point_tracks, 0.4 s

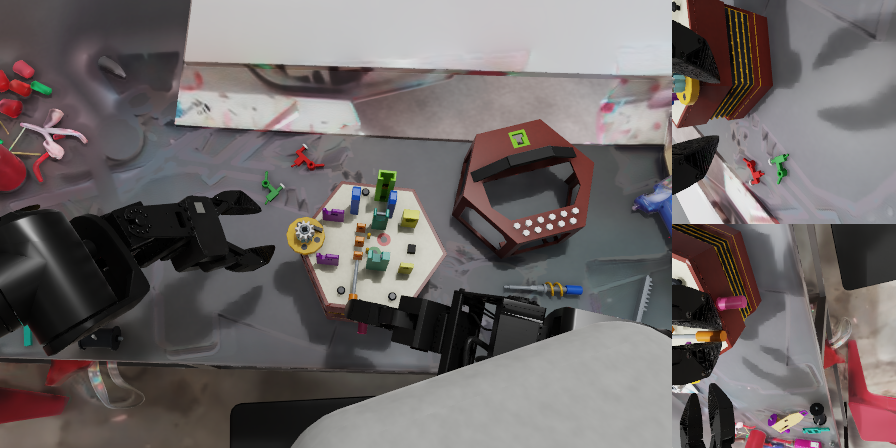R 26 117 766, -60 -1 80, -76 -29 -58, 11. L -106 8 824, 52 -3 85, -36 -92 18, 53. Camera 914, 0 -31 -95
0: (418.9, 324.5, 0.670)
1: (363.7, 313.4, 0.775)
2: (346.4, 308.6, 0.757)
10: (203.9, 233.3, 0.721)
11: (254.7, 206.5, 0.830)
12: (271.7, 252.5, 0.817)

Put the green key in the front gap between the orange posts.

0: (418.8, 324.4, 0.670)
1: (360.6, 312.4, 0.772)
2: (349.5, 309.4, 0.760)
10: (196.6, 236.5, 0.775)
11: (245.3, 204.4, 0.877)
12: (264.1, 234.3, 0.869)
